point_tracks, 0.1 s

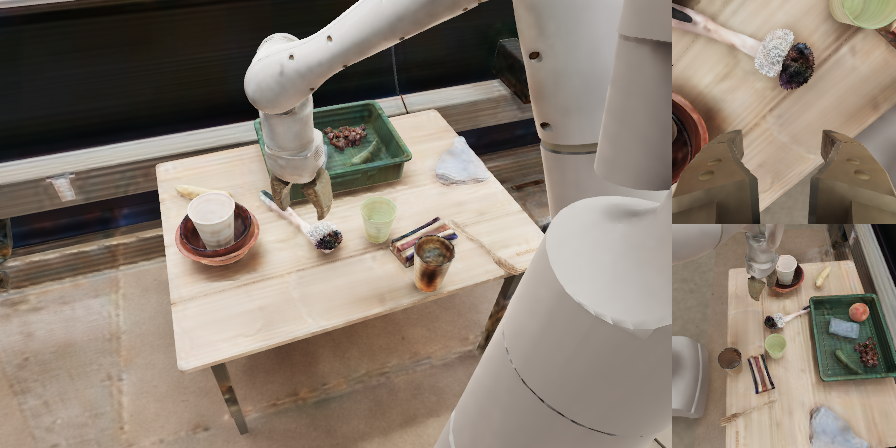R -59 -29 847, 7 71 70, 91 25 -34, 90. Camera 754, 0 -69 -72
0: (295.4, 154.4, 0.763)
1: (277.9, 201.2, 0.866)
2: (331.1, 215.3, 0.828)

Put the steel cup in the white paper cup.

0: (338.6, 158.7, 0.753)
1: (314.6, 204.7, 0.856)
2: (370.1, 220.4, 0.819)
